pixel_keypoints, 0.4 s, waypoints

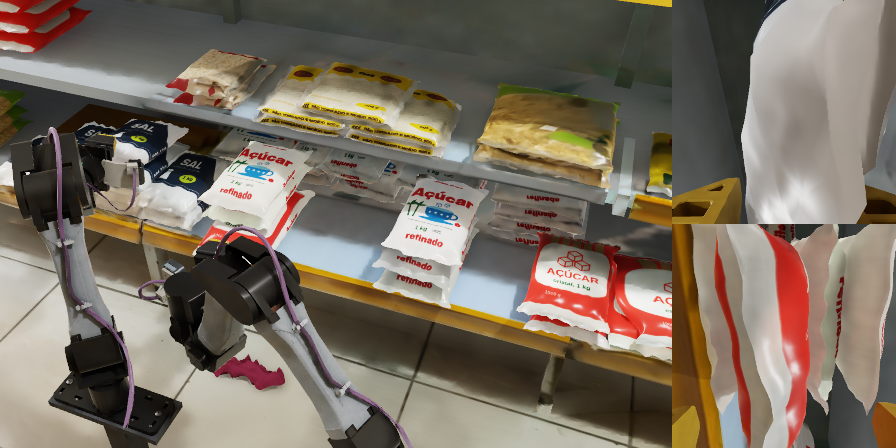R -210 71 1298, 24 -62 75, -2 -77 -63, 74. L -468 -151 1433, 19 -49 85, -7 86 51, 35. Camera 958, -1 -77 -64

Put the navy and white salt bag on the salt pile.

R366622500393581499387530501 L252438504282410498281397511
